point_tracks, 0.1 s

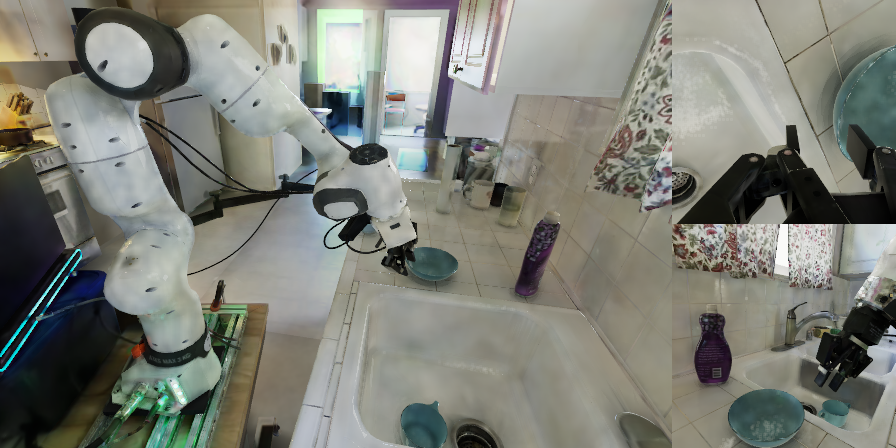R 178 102 820, 35 68 65, 53 -71 46, 41. Camera 553, 2 -89 -46
0: (396.1, 233.0, 0.742)
1: (401.6, 274.0, 0.806)
2: (412.2, 255.2, 0.834)

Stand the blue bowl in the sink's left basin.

0: (403.5, 234.1, 0.758)
1: (408.2, 274.2, 0.822)
2: (418.5, 255.6, 0.850)
